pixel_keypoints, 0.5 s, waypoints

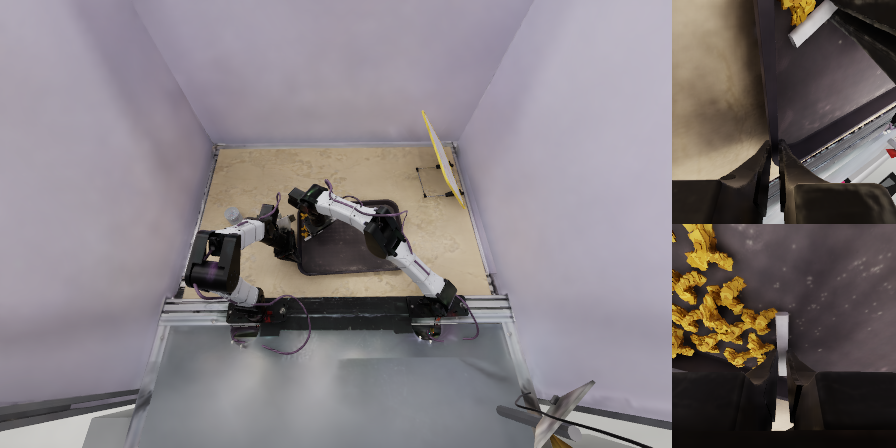R -87 38 1041, 8 38 92, 55 75 -36, 8. L -142 128 989, 52 37 77, 85 -29 -44, 8. Camera 962, 0 -45 -89

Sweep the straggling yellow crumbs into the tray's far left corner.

R486490445484505450487510455 L440537500464551502460552497
